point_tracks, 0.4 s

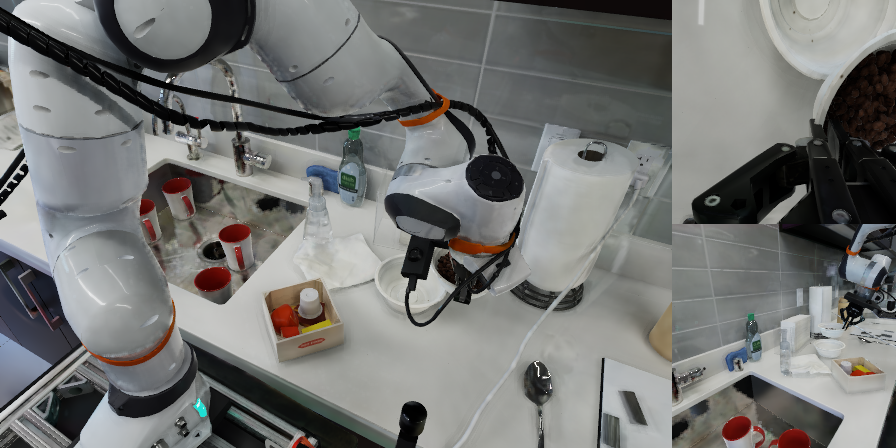R 237 116 830, 12 51 85, 32 -83 45, 10. Camera 733, 0 -78 -63
0: (471.7, 257.6, 0.728)
1: (461.5, 293.5, 0.823)
2: (464.5, 279.3, 0.836)

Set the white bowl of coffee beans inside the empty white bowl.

0: (430.9, 250.7, 0.730)
1: (426.2, 284.2, 0.828)
2: (428.7, 274.6, 0.837)
